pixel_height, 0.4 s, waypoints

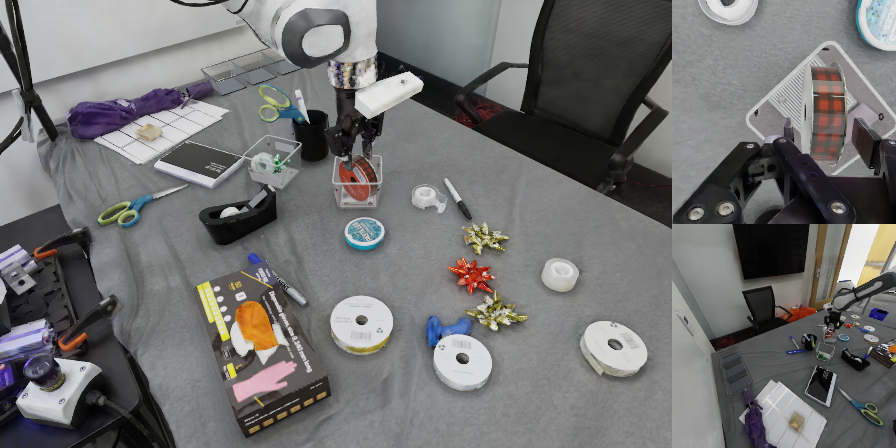R 14 515 760, 2 100 -3, -75 0 -67, 52. Camera 615, -4 67 74, 100 6 0

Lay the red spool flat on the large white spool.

R357159101500500500460
